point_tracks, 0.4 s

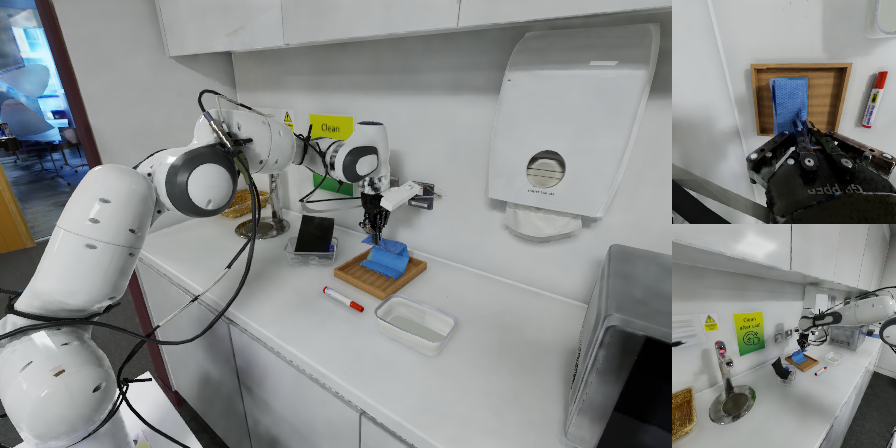R 121 47 1003, 11 87 47, -68 41 -61, 9. Camera 569, -2 -91 -41
0: (374.7, 203.4, 0.946)
1: (379.7, 237.8, 1.011)
2: (373.9, 242.1, 0.994)

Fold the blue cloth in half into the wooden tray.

0: (380.2, 205.6, 0.956)
1: (383.8, 240.0, 1.020)
2: (379.8, 243.0, 1.008)
